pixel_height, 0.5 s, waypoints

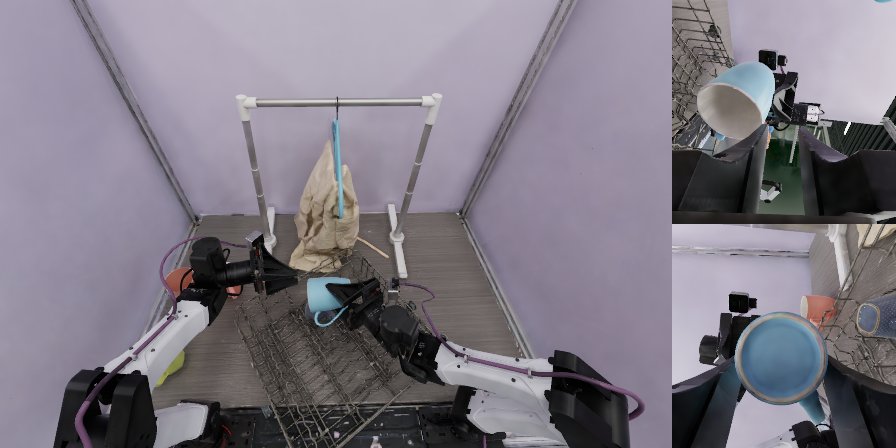R -1 626 339, -58 11 81, 13 99 -5, 76. L -104 569 358, 96 8 27, 6 -100 8, 32. Camera 851, 0 73 68, 100 0 0

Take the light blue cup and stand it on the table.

R335288256504502514460 L292276295506506497501
